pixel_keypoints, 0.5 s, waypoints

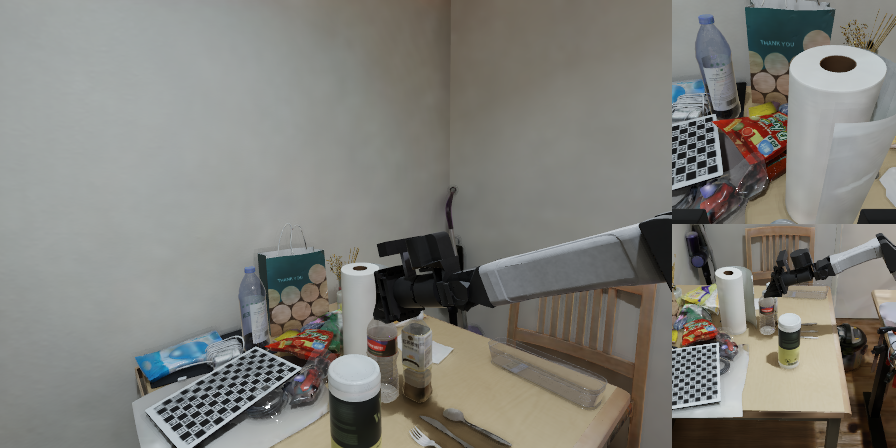R 98 191 685, -46 22 86, 86 -11 49, 26. Camera 518, -4 -99 -14

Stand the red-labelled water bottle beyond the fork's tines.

R584654508542651516550647497
